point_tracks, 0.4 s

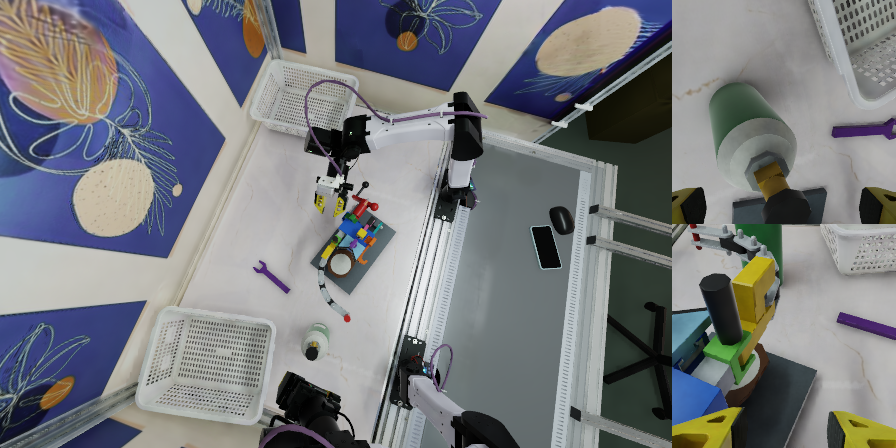R -20 -34 680, -22 96 18, -97 -24 8, 31. L -69 354 531, -32 9 94, -80 -56 -22, 63. Camera 847, -1 -23 -97
0: (338.3, 169.2, 0.659)
1: (337.6, 214.1, 0.678)
2: (320.1, 209.9, 0.682)
10: (318.4, 423.4, 0.418)
11: (288.5, 378.0, 0.522)
12: (320.1, 393.6, 0.540)

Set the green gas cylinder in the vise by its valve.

0: (338.3, 169.2, 0.659)
1: (337.8, 214.2, 0.678)
2: (320.0, 209.9, 0.683)
10: (335.9, 399.0, 0.406)
11: (301.6, 366.0, 0.510)
12: (326.3, 396.3, 0.510)
